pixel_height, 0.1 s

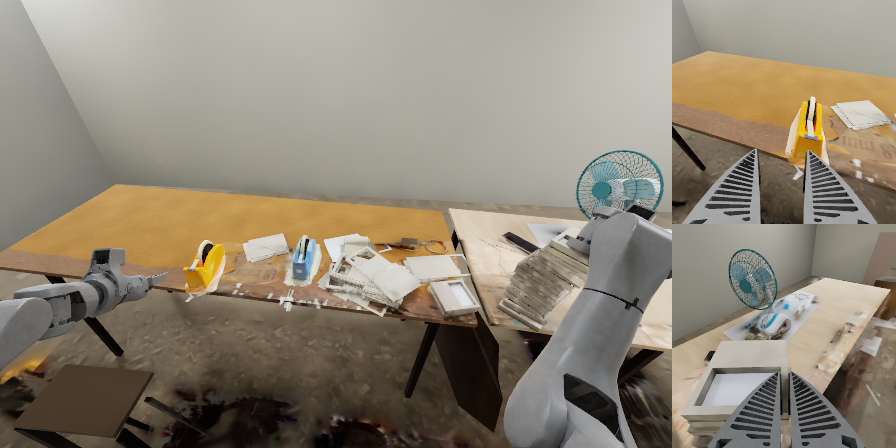R 674 449 487, 71 55 44, 52 0 -85, 9. L -525 592 546, -13 61 78, 99 0 16, 59. Base. Camera 758, 1 59 81, 100 -1 0

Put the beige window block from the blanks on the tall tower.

R609259307500500500491 L152278165500500500501 B500500500
